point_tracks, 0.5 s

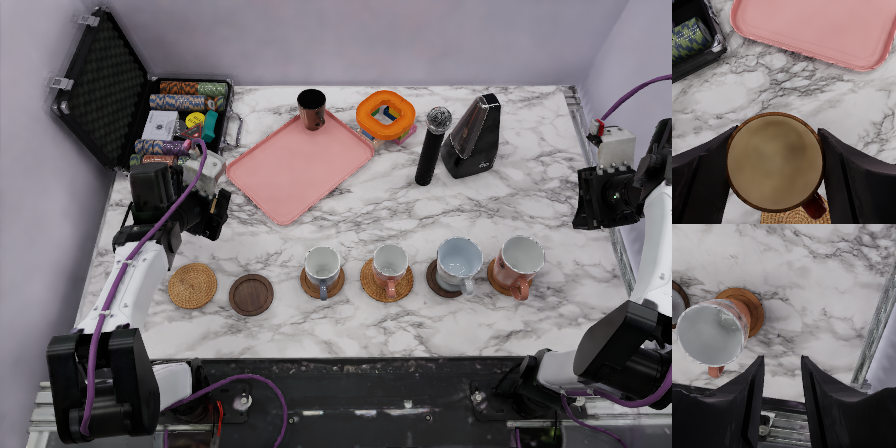R 438 -9 866, -11 2 99, 98 -16 11, 30. L -247 -32 967, 29 -37 88, 89 44 -10, 64. Camera 947, 0 -49 -87
0: (635.0, 216.4, 0.747)
1: (573.4, 220.9, 0.864)
2: (599.7, 216.4, 0.869)
10: (174.0, 231.3, 0.861)
11: (228.0, 217.3, 0.963)
12: (191.1, 198.5, 0.972)

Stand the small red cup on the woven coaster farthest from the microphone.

0: (635.0, 216.4, 0.747)
1: (573.3, 221.0, 0.864)
2: (600.0, 216.5, 0.869)
10: (145.2, 273.5, 0.843)
11: (199.8, 257.2, 0.944)
12: (183.0, 244.4, 0.952)
